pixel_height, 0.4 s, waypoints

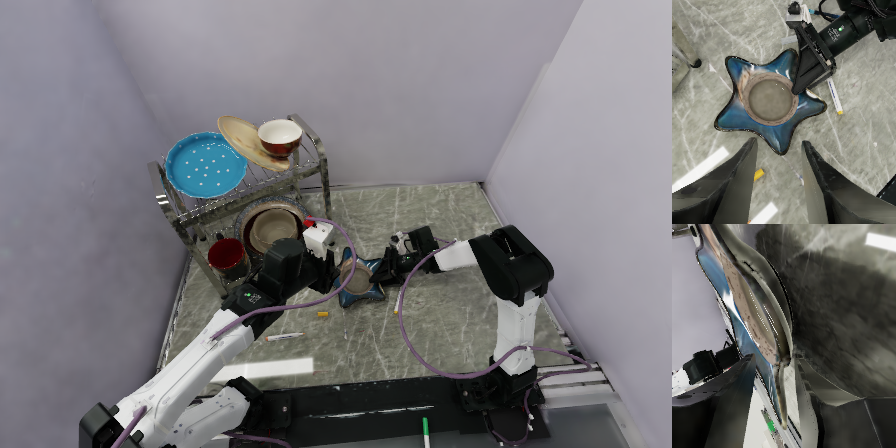R 98 820 431, -85 51 8, 51 86 -5, 34. L -32 609 356, 57 44 69, 80 -15 -58, 37. Camera 850, -2 78 63, 100 3 0

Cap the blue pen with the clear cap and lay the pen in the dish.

R412295069498497497501 L369249198498561534499
